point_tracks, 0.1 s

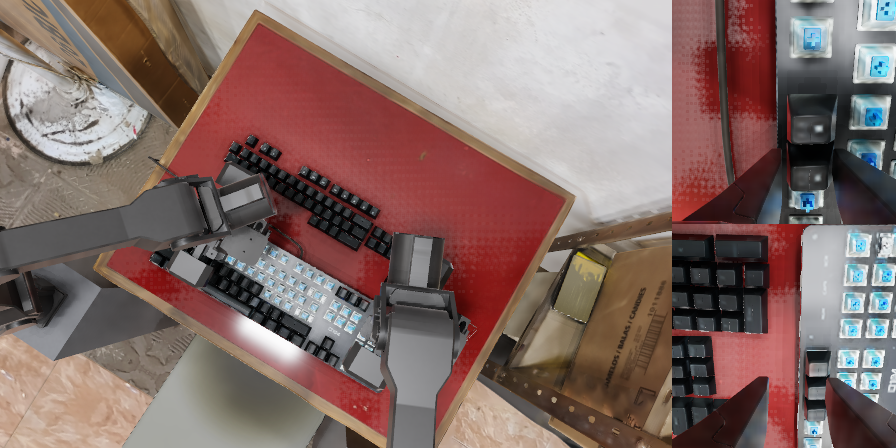R 78 121 758, 0 5 100, -51 86 -4, 23. L -176 5 858, 4 5 100, -49 87 -3, 20. Camera 890, 0 -10 -99
0: (401.3, 320.3, 0.638)
1: (398.5, 296.5, 0.759)
2: (383.4, 322.4, 0.757)
10: (205.9, 222.7, 0.738)
11: (220.6, 237.6, 0.857)
12: (232.9, 216.2, 0.858)

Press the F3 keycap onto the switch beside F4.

0: (401.4, 320.3, 0.638)
1: (398.7, 296.5, 0.759)
2: (383.5, 322.5, 0.757)
10: (206.1, 222.6, 0.738)
11: (220.3, 238.2, 0.857)
12: (233.4, 215.5, 0.858)
